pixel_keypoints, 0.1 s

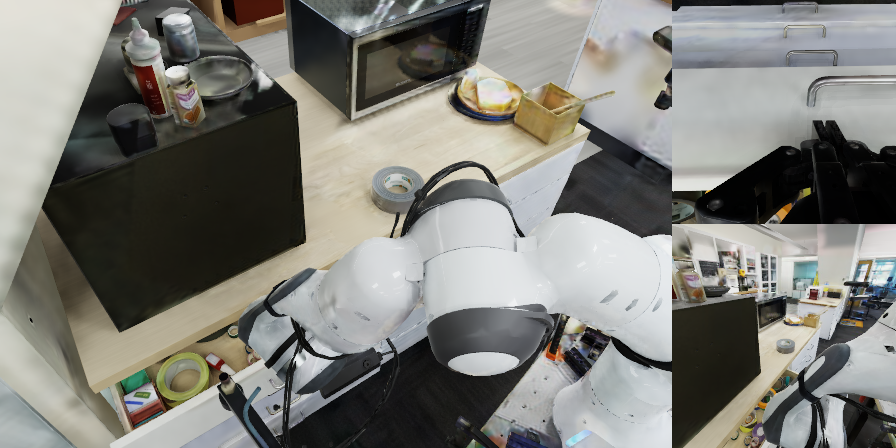R -57 284 1102, -22 41 89, -84 37 -38, 1. Camera 935, 0 -68 -74

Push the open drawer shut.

R466649537458654536453659539
